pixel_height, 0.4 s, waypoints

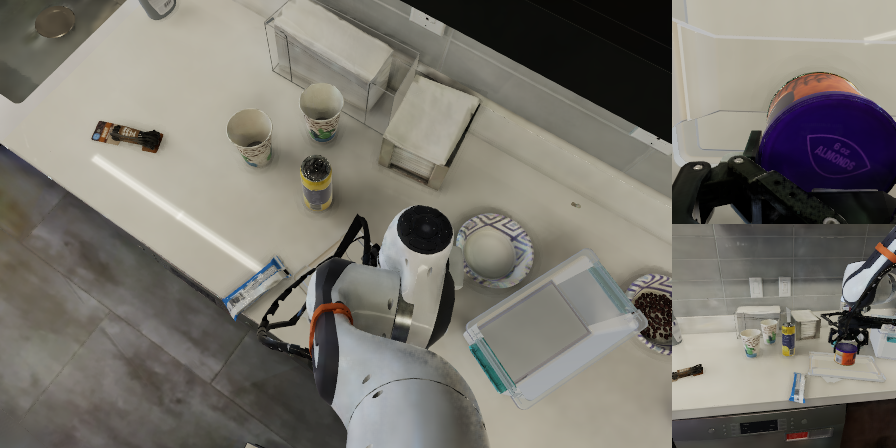R 108 917 187, 0 100 -3, -65 2 76, 88. Camera 959, 0 94 33, 100 -1 0

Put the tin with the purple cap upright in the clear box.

R389291040497499505461
